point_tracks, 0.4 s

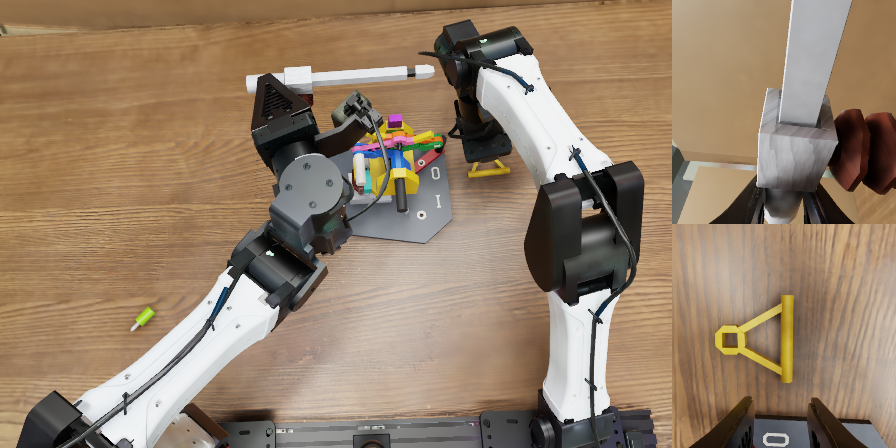R 236 -117 891, 28 30 91, 11 93 -34, 28. L -74 -152 637, -35 -89 31, 13 28 95, 20. Camera 900, -4 -33 -94
0: (481.4, 113.8, 0.782)
1: (482.0, 137.0, 0.899)
2: (487.9, 163.9, 0.883)
10: (305.4, 181.2, 0.600)
11: (274.5, 98.9, 0.656)
12: (266.0, 80.8, 0.618)

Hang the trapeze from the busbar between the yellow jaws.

0: (483.4, 118.2, 0.792)
1: (485.0, 141.6, 0.909)
2: (490.9, 167.8, 0.892)
10: (305.8, 180.9, 0.600)
11: (273.6, 96.5, 0.652)
12: (267.2, 82.9, 0.623)
